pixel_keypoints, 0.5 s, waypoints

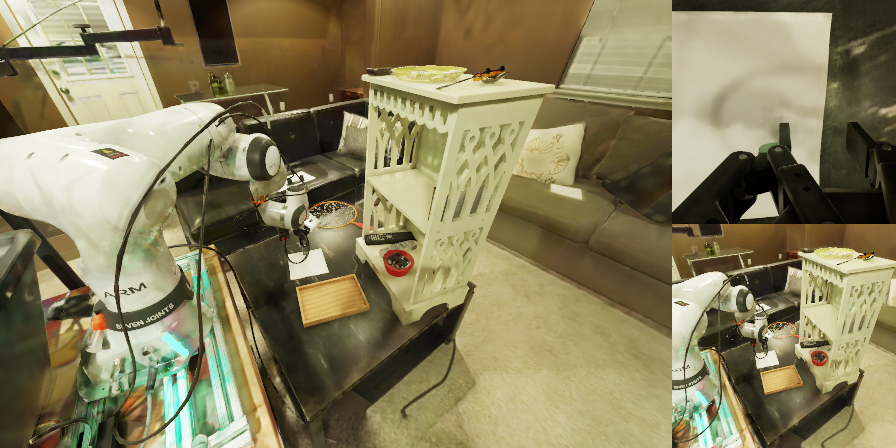R -152 123 1217, 2 77 63, -25 -61 75, 42. Camera 824, -3 -81 -58

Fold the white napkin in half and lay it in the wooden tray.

R466511503469541513469537488
